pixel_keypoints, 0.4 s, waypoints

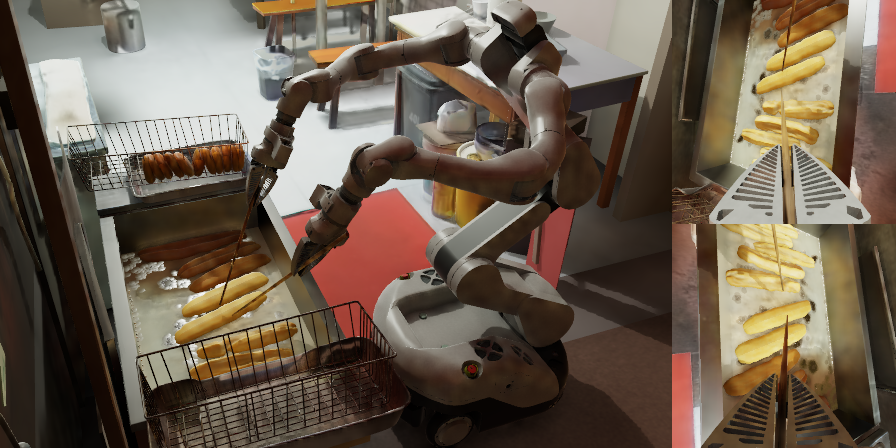R -237 -65 1973, -39 90 21, -85 -27 -45, 12. L -91 111 1681, -50 72 48, 78 13 61, 12. Base. Camera 1173, 0 -83 -56

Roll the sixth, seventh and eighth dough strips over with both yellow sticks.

R432406502418465498411462501 L486517498463570494456568498 B500500500
